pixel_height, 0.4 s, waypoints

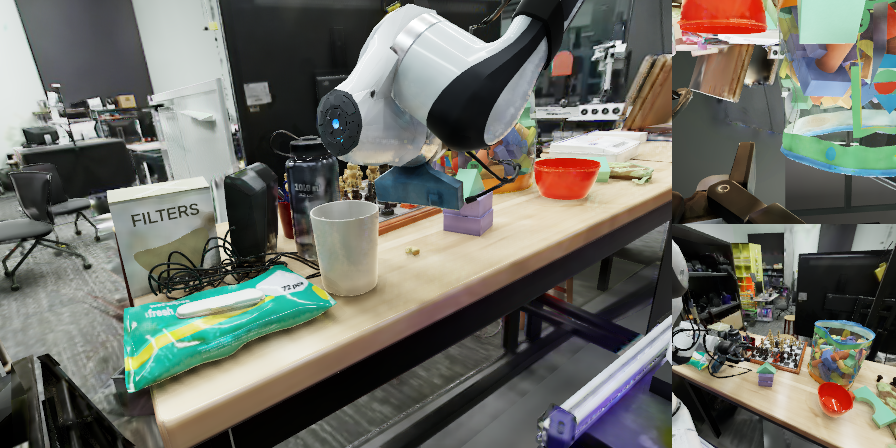R 209 90 667, 62 20 76, -77 0 64, 88. Camera 271, -3 32 95, 100 8 0

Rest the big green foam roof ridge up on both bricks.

R457144179500500500501
